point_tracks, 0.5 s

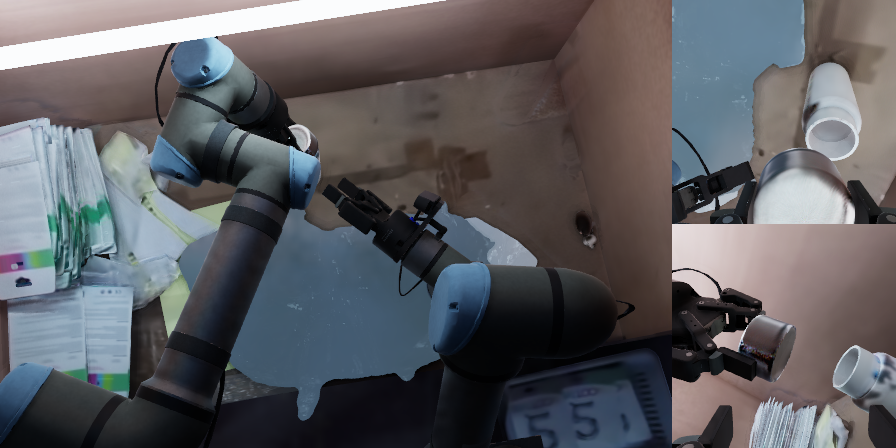R -6 -68 1237, -78 -62 12, 28 -17 94, 88. L -67 -137 1211, 35 25 90, -32 -87 37, 61. Camera 1405, 0 -23 -97
0: (387.1, 227.3, 1.222)
1: (323.4, 188.6, 1.186)
2: (341.2, 181.1, 1.288)
10: (265.5, 115.9, 1.103)
11: (289.6, 123.9, 1.226)
12: (303.7, 163.7, 1.196)

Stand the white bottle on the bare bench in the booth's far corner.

0: (392.3, 217.9, 1.235)
1: (319.2, 200.9, 1.251)
2: (356.8, 167.2, 1.305)
10: (295.7, 113.2, 1.135)
11: (293.4, 129.9, 1.256)
12: (305.1, 149.3, 1.247)
